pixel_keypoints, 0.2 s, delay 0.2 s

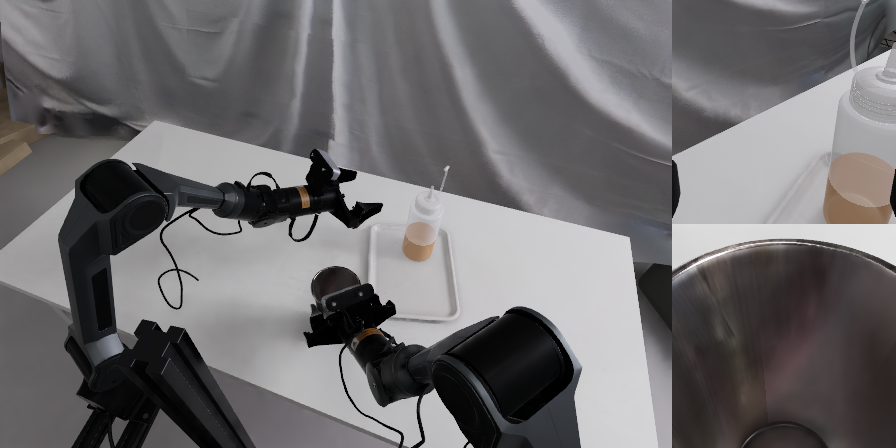R 0 147 742, -35 -29 89, 92 -28 27, 77. L 55 -67 823, 86 -16 48, 46 67 -58, 99. Camera 748, 0 -67 -75

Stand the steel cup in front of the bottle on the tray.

R526666486485620495513605479 L473459494541475493510418496
